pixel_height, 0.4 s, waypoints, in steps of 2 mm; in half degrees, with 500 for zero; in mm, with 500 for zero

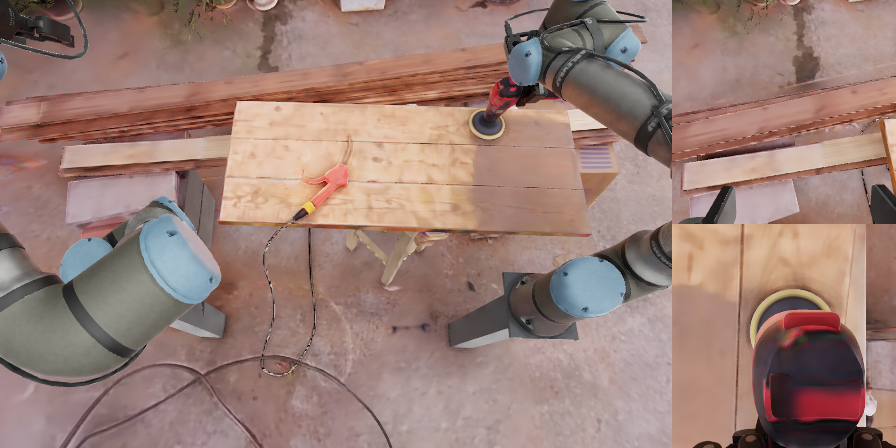R 466 849 681, 0 100 0, -6 0 100, 42. L -536 593 598, 3 87 49, 100 0 -6, 88. Camera 1714, 0 93 36, 100 0 0

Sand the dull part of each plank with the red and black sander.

R586100432500500500460
